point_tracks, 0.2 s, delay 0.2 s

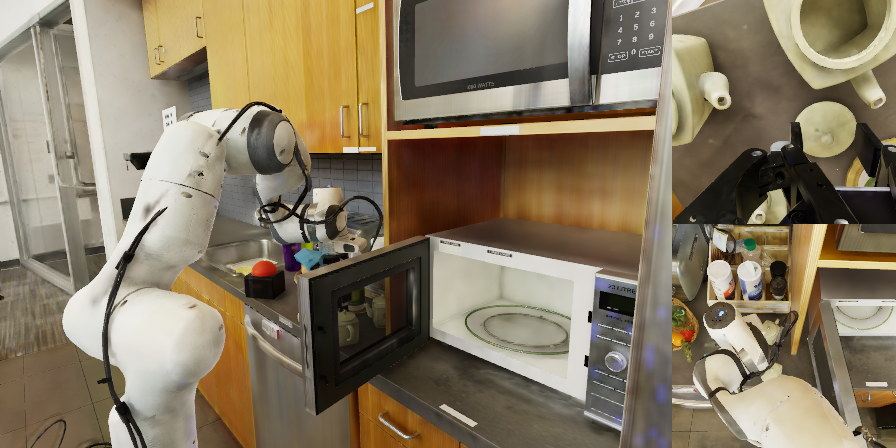R 17 235 1201, 13 97 22, -33 -17 93, 43. Camera 504, -4 -98 -19
0: (336.6, 267.0, 1.174)
1: (346.0, 311.1, 1.172)
2: (338.2, 303.2, 1.230)

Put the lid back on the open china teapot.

0: (338.7, 273.0, 1.183)
1: (348.5, 316.7, 1.180)
2: (340.7, 308.7, 1.239)
